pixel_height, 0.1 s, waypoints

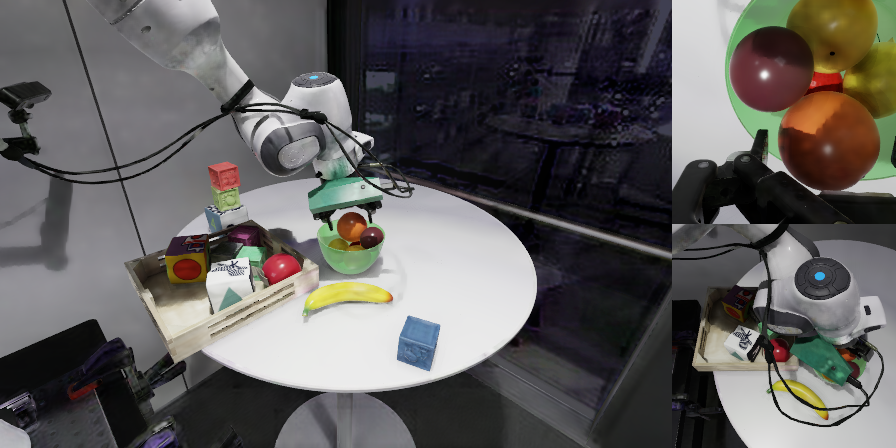R 32 369 682, 20 93 30, -98 20 2, 83. Camera 457, 0 47 88, 100 1 0

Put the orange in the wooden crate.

R352227080501499500500
